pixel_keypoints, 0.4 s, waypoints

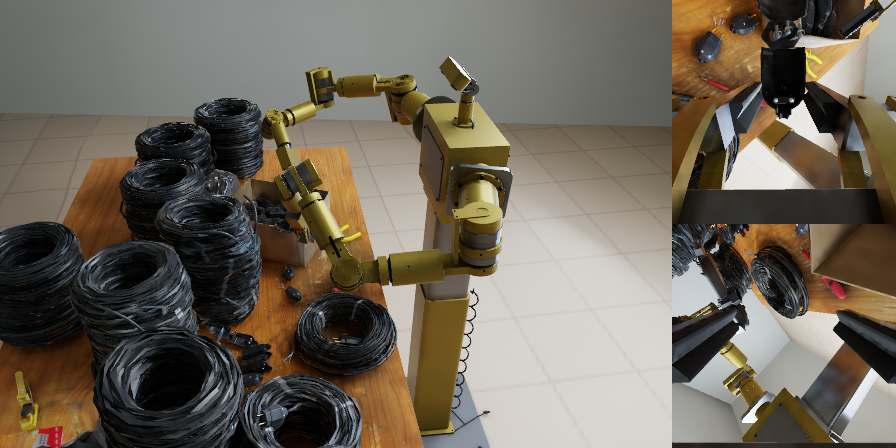R -102 -60 1980, 32 86 -39, 46 22 86, 91. L -70 23 1826, 17 31 93, 30 -92 25, 44. Camera 1326, 0 -83 -56

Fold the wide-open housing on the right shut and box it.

R459429500460466498479480502 L475459517486462515482484520
